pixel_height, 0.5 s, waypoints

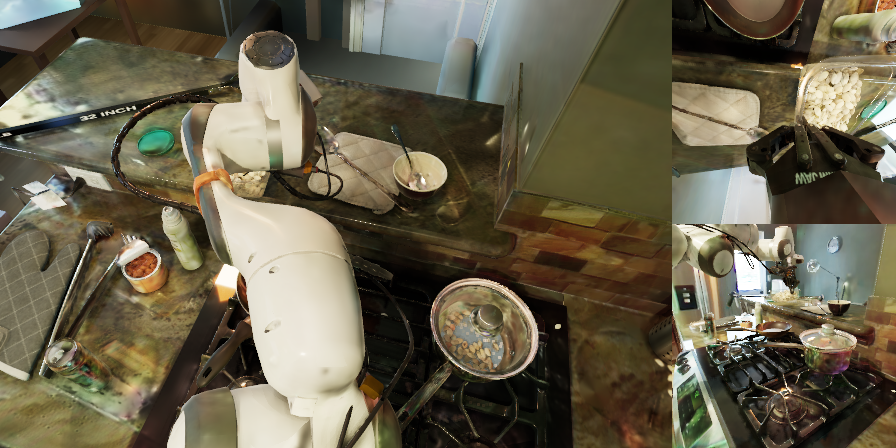R -124 626 649, -12 91 40, -98 -18 11, 3. Camera 896, 1 80 60, 100 -1 0

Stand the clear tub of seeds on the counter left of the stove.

R239197280500431500497
